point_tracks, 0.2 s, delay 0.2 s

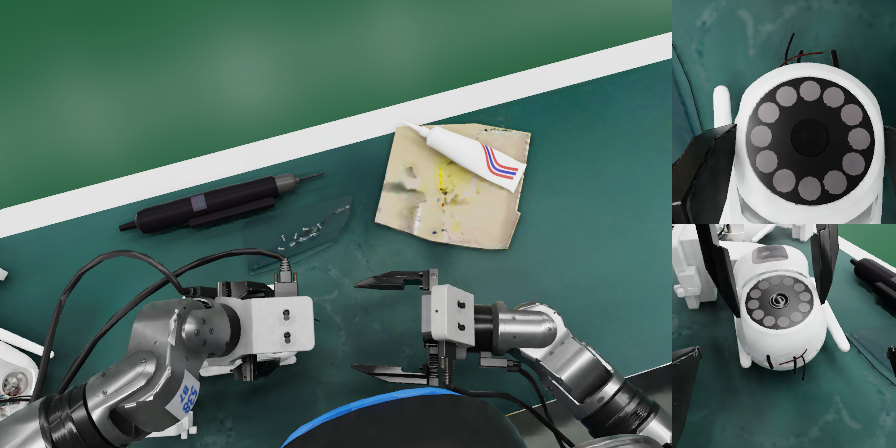R 30 107 585, -99 0 17, 6 -95 32, 81. L -70 116 610, 38 16 91, 6 98 -20, 62. Camera 691, 0 -31 -95
0: (481.1, 328.9, 0.565)
1: (362.1, 374.4, 0.570)
2: (365.9, 278.5, 0.601)
10: (208.1, 330.5, 0.501)
11: (273.7, 367.8, 0.602)
12: (271.2, 291.6, 0.618)

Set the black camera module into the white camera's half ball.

0: (481.1, 328.7, 0.565)
1: (362.1, 374.7, 0.570)
2: (365.9, 277.8, 0.602)
10: (208.2, 330.8, 0.500)
11: (273.9, 375.4, 0.599)
12: (271.6, 285.6, 0.618)
